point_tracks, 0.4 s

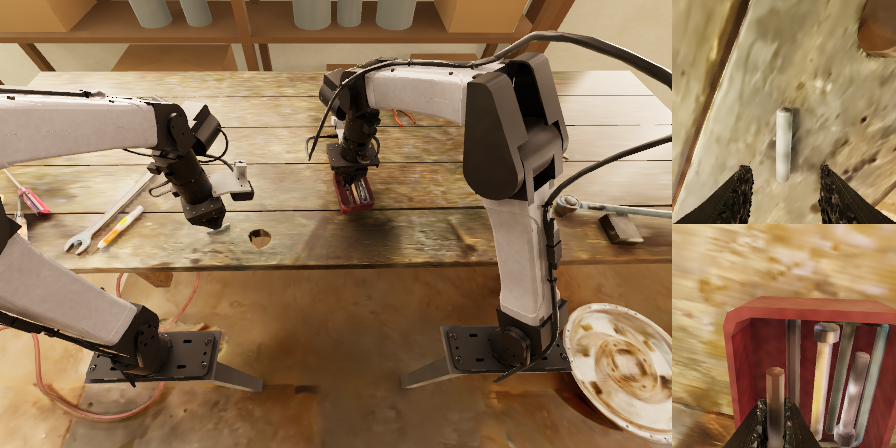R 24 -98 668, -13 53 84, 97 -10 21, 10. L -258 -11 610, -1 54 84, 45 75 -47, 35. Camera 556, 1 -54 -84
0: (356.3, 141.9, 0.568)
1: (340.3, 182.1, 0.665)
2: (352.8, 181.2, 0.672)
10: (190.5, 181.4, 0.509)
11: (217.2, 228.9, 0.597)
12: (210.7, 209.6, 0.623)

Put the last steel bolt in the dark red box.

0: (353.8, 142.5, 0.583)
1: (340.6, 181.7, 0.682)
2: (348.7, 180.9, 0.686)
10: (190.5, 181.3, 0.509)
11: (217.3, 228.8, 0.597)
12: (210.8, 209.5, 0.623)
